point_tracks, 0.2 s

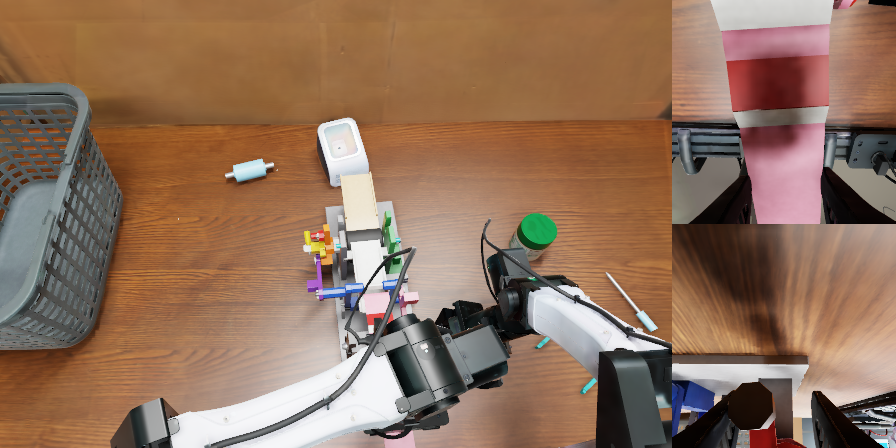R 177 213 816, -59 44 67, 10 87 -48, 41. L 81 255 633, 1 52 85, 100 -9 4, 39. Camera 866, -1 -48 -88
0: (493.4, 325.2, 0.735)
1: (433.5, 328.3, 0.830)
2: (440.7, 363.2, 0.801)
10: (406.3, 392.9, 0.530)
11: (417.1, 409.5, 0.634)
12: (374.3, 414.0, 0.631)

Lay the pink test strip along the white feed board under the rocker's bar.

0: (494.1, 325.4, 0.736)
1: (435.8, 328.6, 0.834)
2: (443.1, 363.8, 0.804)
10: (406.2, 392.7, 0.530)
11: (403.0, 410.8, 0.633)
12: (388.4, 412.4, 0.632)
